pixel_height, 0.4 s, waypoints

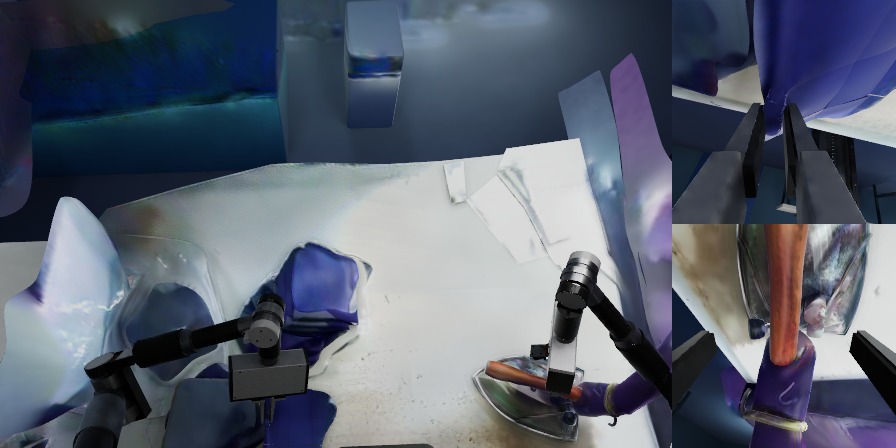R 444 1169 234, 20 95 -24, 30 18 94, 76. L -153 1225 158, -10 84 -54, 97 20 14, 9. Camera 1337, -1 90 44, 100 1 0

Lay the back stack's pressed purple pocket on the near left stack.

R557374169500500500501 L210396202495526517491
